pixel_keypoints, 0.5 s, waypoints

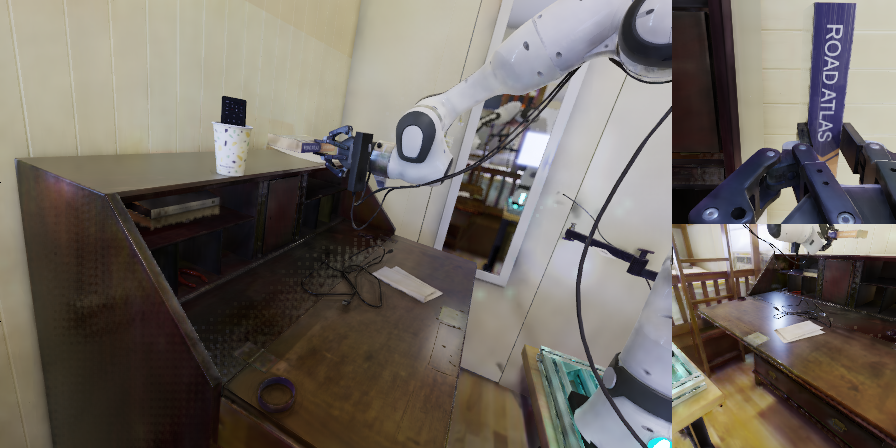R -46 -209 887, -88 -26 41, 13 -94 -30, 30. Camera 421, 17 -93 -32

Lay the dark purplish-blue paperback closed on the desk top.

R503413538465406531466396541
